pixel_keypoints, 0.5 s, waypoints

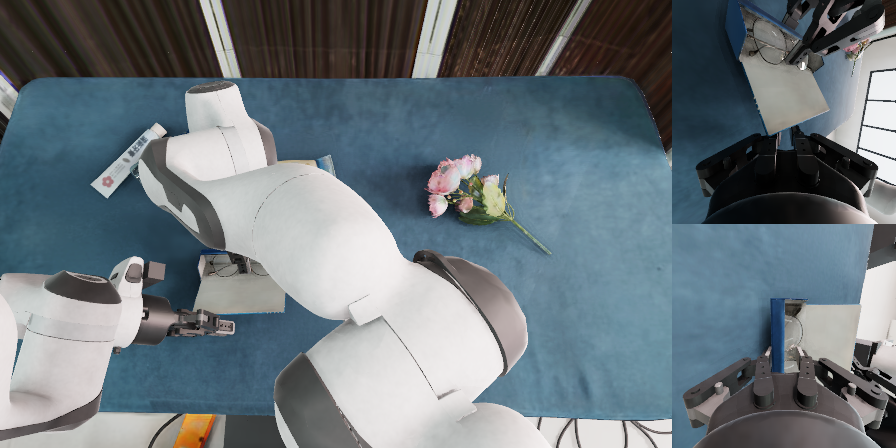R -169 63 880, 4 80 60, 3 60 -80, 35. L -199 179 810, 70 25 67, 71 -29 -64, 15. Camera 864, 0 -40 -92

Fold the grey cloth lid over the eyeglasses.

R393513445407550470406565508 L321640511391653513384656504
